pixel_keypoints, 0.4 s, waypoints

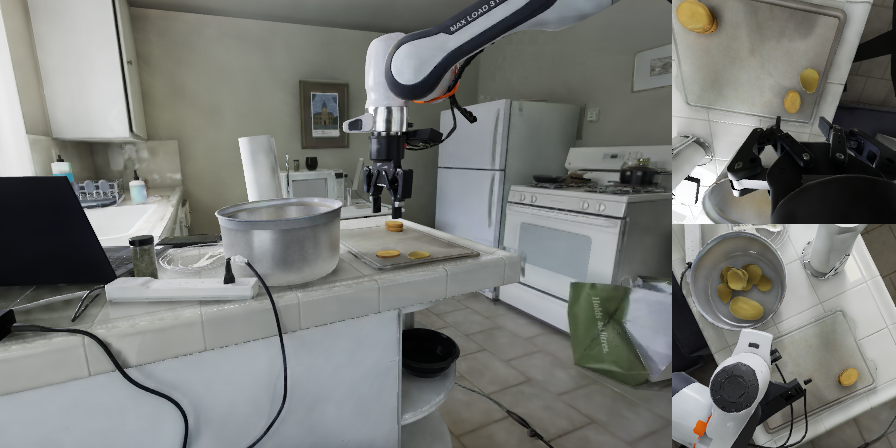R 109 -23 749, 3 97 24, 47 19 -86, 69. Camera 243, -3 -98 -21

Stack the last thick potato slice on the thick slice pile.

R554441529541514526569527522
